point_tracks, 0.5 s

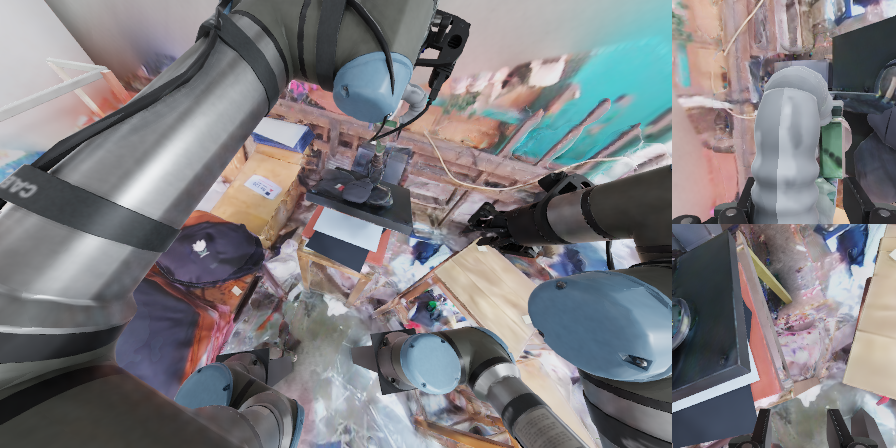R 340 28 458, -7 20 98, 71 70 -9, 39. L 131 -304 445, 20 -10 97, -33 93 17, 58. Camera 747, 7 -56 -83
0: (528.2, 225.9, 0.341)
1: (466.0, 226.8, 0.461)
2: (485.0, 243.9, 0.455)
10: (397.1, 57.4, 0.329)
11: (385.2, 112.9, 0.452)
12: (397.6, 78.4, 0.439)

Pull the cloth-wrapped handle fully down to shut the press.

0: (519.6, 230.3, 0.354)
1: (461.6, 230.1, 0.474)
2: (479.0, 248.3, 0.467)
10: (388.0, 81.3, 0.334)
11: (379.8, 127.2, 0.458)
12: (391.9, 92.7, 0.441)
